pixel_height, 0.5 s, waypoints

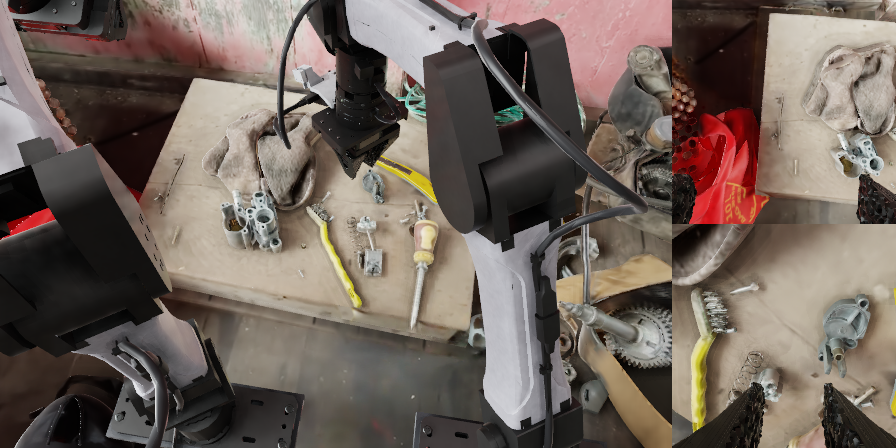R 28 621 448, 0 99 -10, 80 6 59, 30. L -243 381 440, 6 88 46, 99 0 -14, 75. Camera 701, 0 87 50, 100 0 0

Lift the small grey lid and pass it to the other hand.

R377162074499517493499 L081023320500500500501
